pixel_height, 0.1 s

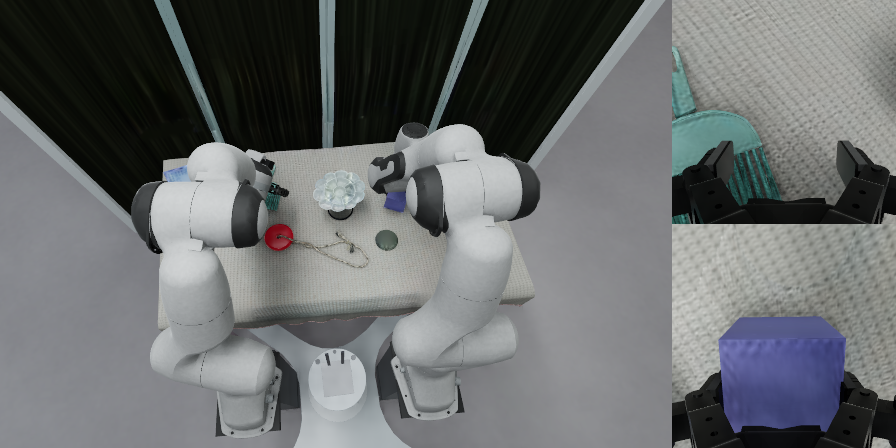R 196 1108 686, -1 100 1, 95 1 -31, 64. L -218 1086 697, 38 86 33, 85 -17 -50, 71. Camera 1166, -1 89 46, 100 2 0

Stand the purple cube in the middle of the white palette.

R398190094499500499460 L274184073486489511489
